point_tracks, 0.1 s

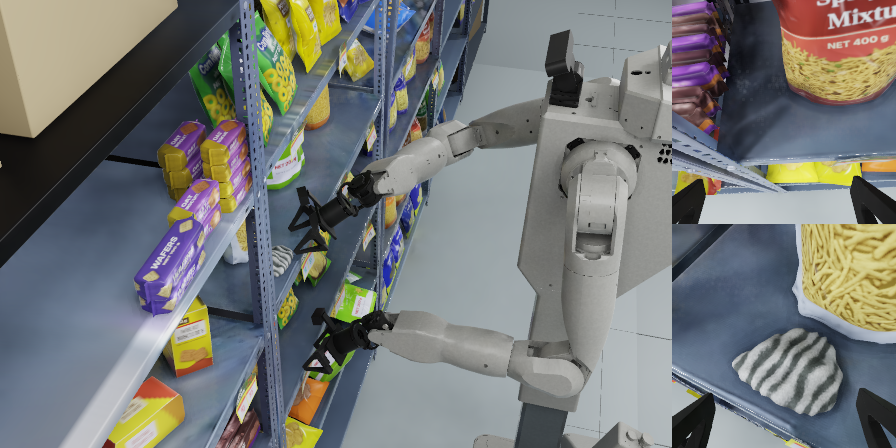R -97 36 2021, -81 55 22, -18 -58 79, 87. L -59 334 2115, -77 41 49, 30 -45 84, 89. Base. Camera 1294, 0 -81 -59
0: (336.0, 211.3, 1.994)
1: (299.1, 252.1, 1.978)
2: (293.0, 225.8, 2.063)
10: (349.6, 339.7, 2.056)
11: (319.6, 343.7, 2.161)
12: (305.6, 368.6, 2.069)
base: (0.000, 0.000, 0.000)

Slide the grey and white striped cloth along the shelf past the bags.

0: (330.1, 212.9, 1.997)
1: (292.1, 250.8, 1.991)
2: (288.4, 229.1, 2.061)
10: (349.5, 339.7, 2.056)
11: (319.5, 343.7, 2.161)
12: (305.5, 368.6, 2.069)
